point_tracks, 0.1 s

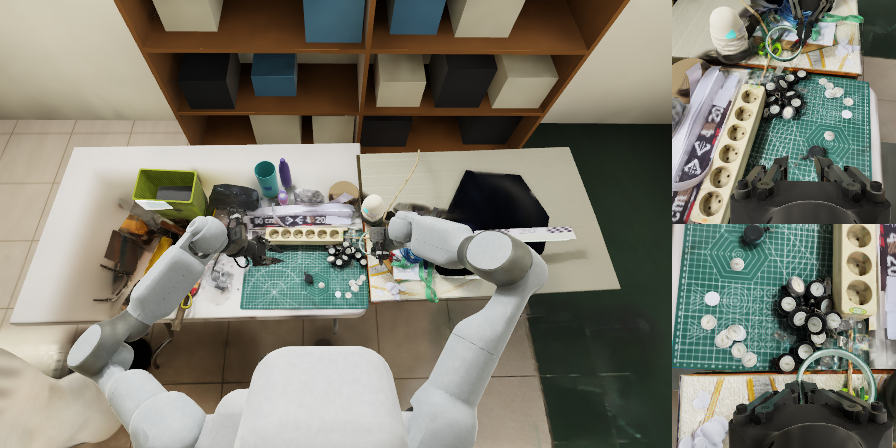R 124 103 1298, -22 31 92, -6 -95 30, 6. L -175 104 1185, 58 24 78, 18 89 -41, 31. Camera 1292, 1 -44 -90
0: (383.4, 244.8, 1.187)
1: (372.1, 257.4, 1.294)
2: (371.4, 250.1, 1.302)
10: (252.7, 249.7, 1.091)
11: (282.1, 264.2, 1.175)
12: (280.1, 249.2, 1.195)

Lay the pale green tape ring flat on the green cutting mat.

0: (375.4, 246.1, 1.184)
1: (362.4, 258.4, 1.289)
2: (362.0, 252.8, 1.296)
10: (259.2, 242.9, 1.104)
11: (286.8, 259.9, 1.185)
12: (286.2, 245.4, 1.206)
